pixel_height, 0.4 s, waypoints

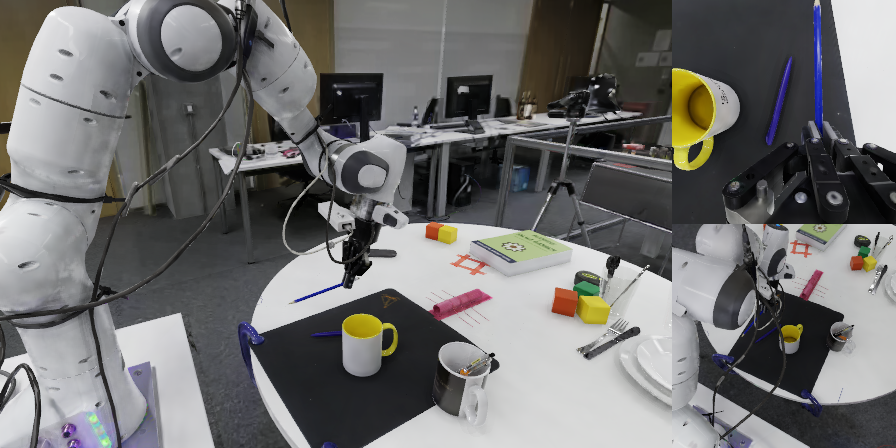R 20 464 793, -28 95 -11, -33 1 94, 7. Camera 577, -1 37 93, 100 1 0

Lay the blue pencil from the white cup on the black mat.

R348309025497499511493
